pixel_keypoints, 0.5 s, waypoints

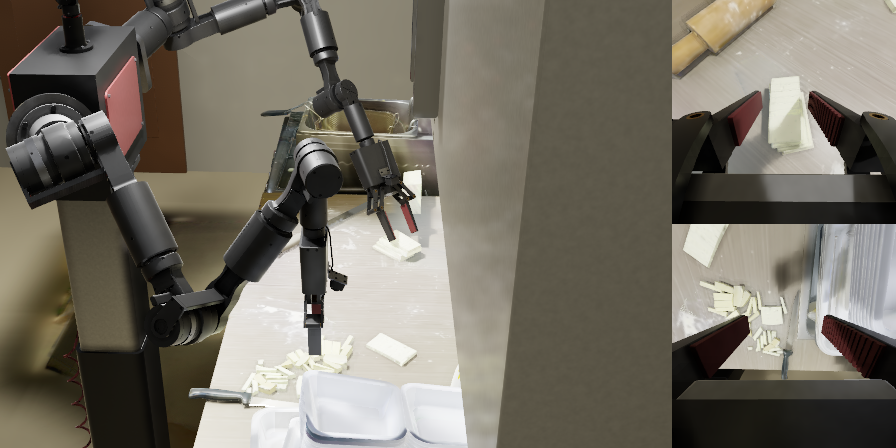R -34 204 1645, 1 87 49, -4 49 -87, 86. L 156 20 2166, 36 93 -6, -81 29 -51, 59. Camera 1111, 0 -88 -48

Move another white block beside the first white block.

R479586500482644500479697500 L547446502552525501580508502
